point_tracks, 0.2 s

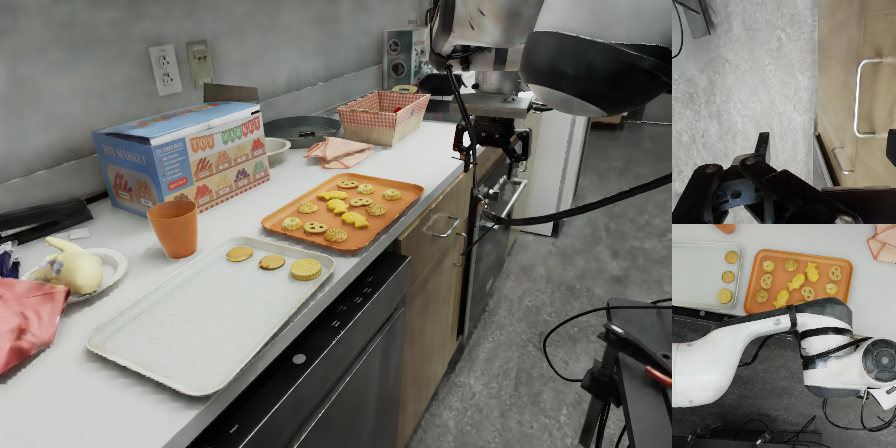R 315 -102 924, 5 88 47, -84 -22 50, 84. Camera 577, -5 -89 -46
0: (494.3, 117.4, 0.868)
1: (513.6, 179.0, 0.898)
2: (462.9, 170.8, 0.950)

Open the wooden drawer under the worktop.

0: (499.4, 131.6, 0.856)
1: (502.3, 189.9, 0.911)
2: (472.0, 181.1, 0.940)
